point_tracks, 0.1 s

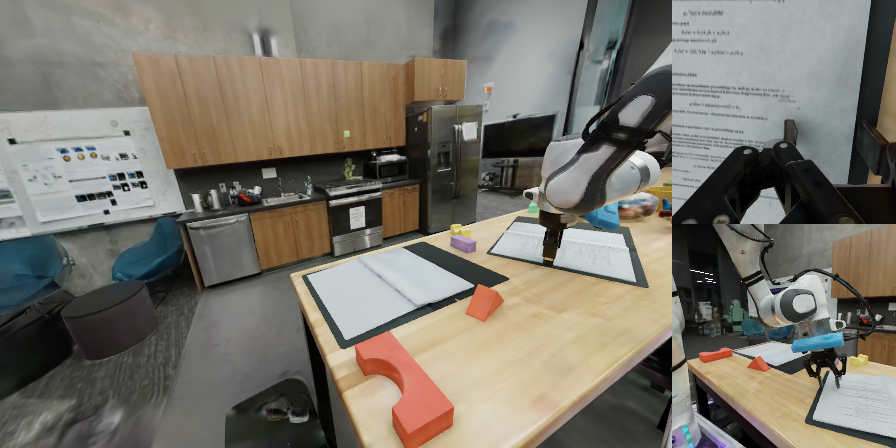R 619 97 665, 26 86 44, -67 49 -56, 45. Camera 369, -10 -95 -30
0: (556.2, 221.5, 0.612)
1: (551.1, 251.1, 0.683)
2: (547.8, 263.9, 0.646)

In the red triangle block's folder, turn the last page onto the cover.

0: (556.8, 220.8, 0.614)
1: (551.9, 250.5, 0.684)
2: (548.4, 263.1, 0.648)
